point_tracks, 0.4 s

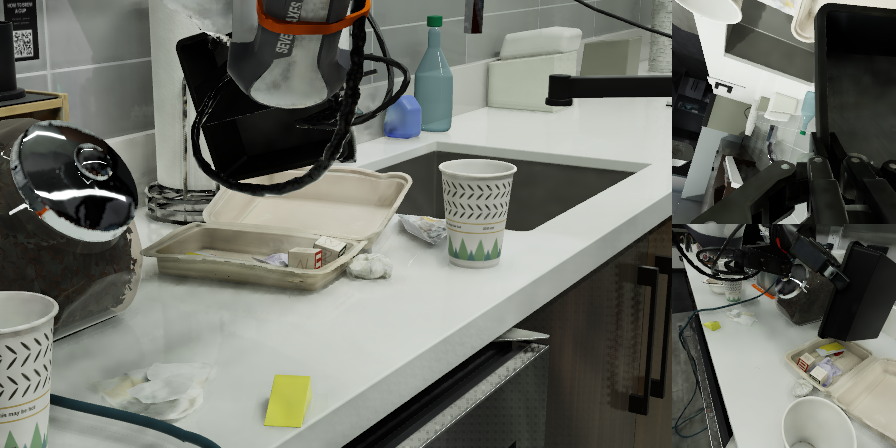R -18 -175 1199, 37 17 91, -92 19 34, 8. Camera 366, 0 -97 -25
0: (272.0, 23.7, 1.090)
1: (331.0, 58.2, 1.194)
2: (307.3, 64.4, 1.204)

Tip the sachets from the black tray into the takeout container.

0: (302.6, -10.3, 1.070)
1: (342.5, 74.2, 1.161)
2: (323.8, 77.2, 1.165)
